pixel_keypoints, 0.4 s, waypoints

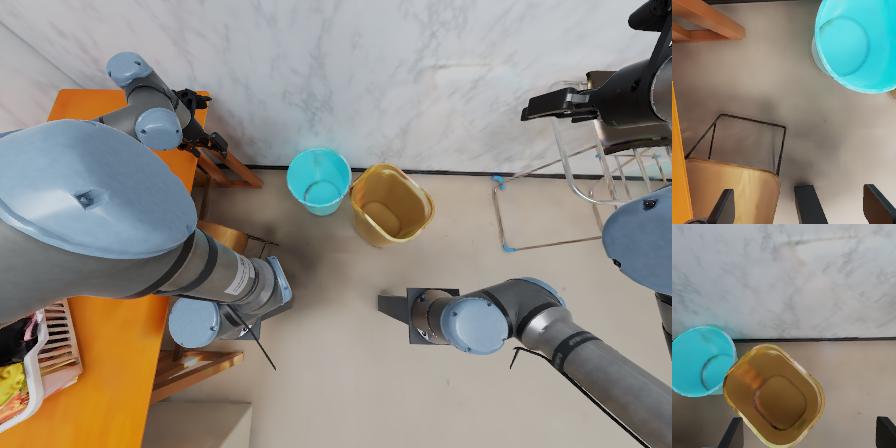R 373 -190 416, 0 -24 97, 100 4 1, 87. L -400 -220 769, 5 29 96, 100 5 -7, 88. Camera 1514, 0 -27 -96

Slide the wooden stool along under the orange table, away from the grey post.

L399415735423450693396444688
